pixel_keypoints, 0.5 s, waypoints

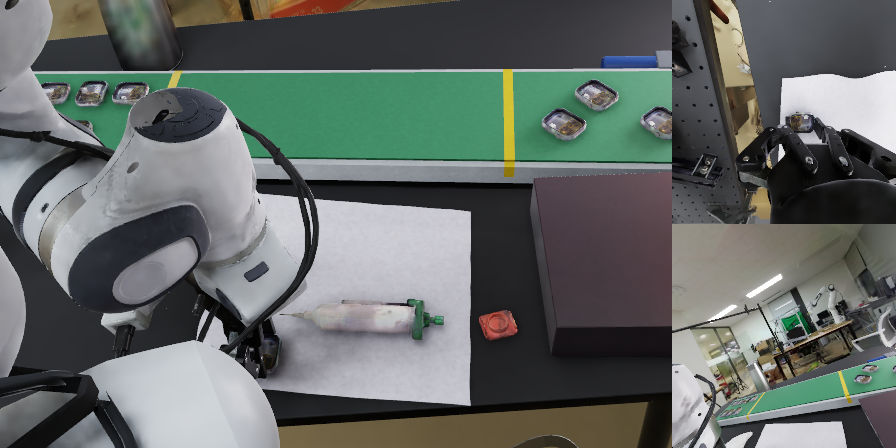R -81 134 858, 11 63 77, 12 -77 62, 46. Camera 748, -11 -64 -76

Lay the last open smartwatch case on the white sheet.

R403592499422709511427670487
